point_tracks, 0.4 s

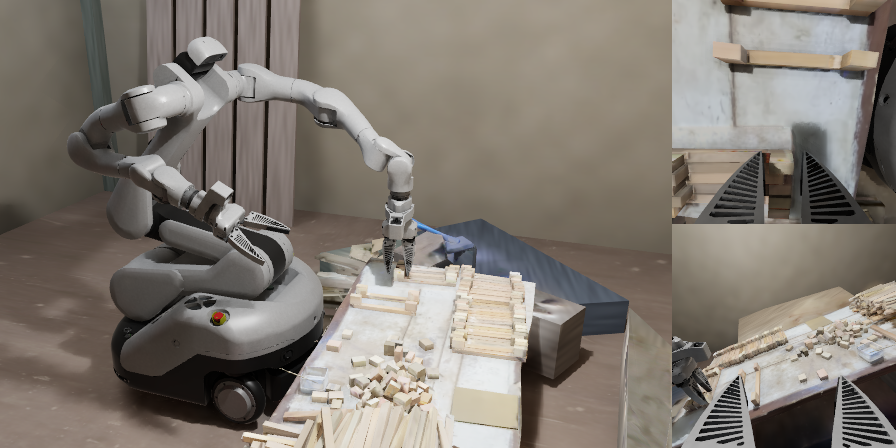R -159 55 1671, 87 48 -14, -43 58 -69, 119. L 189 138 1976, 2 90 43, -98 -7 20, 48. Camera 849, 0 -94 -34
0: (234.4, 223.1, 1.688)
1: (287.1, 229.6, 1.719)
2: (260.1, 262.3, 1.623)
10: (399.2, 234.2, 1.924)
11: (387.2, 268.7, 1.983)
12: (409.6, 270.6, 1.969)

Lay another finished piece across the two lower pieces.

10: (399.5, 236.9, 1.926)
11: (392.7, 271.6, 1.982)
12: (405.1, 272.7, 1.975)
